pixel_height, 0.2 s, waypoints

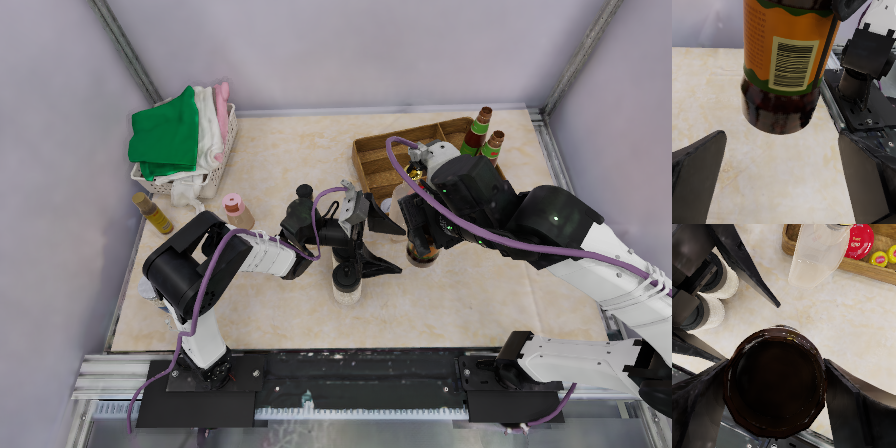R 142 584 318, -30 73 61, 89 -2 46, 67. L 99 682 322, 98 -9 -17, -18 -13 -98, 88. Camera 860, -3 87 49, 100 4 0

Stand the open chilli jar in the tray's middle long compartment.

R445210281501492501480 L390237220512499489501
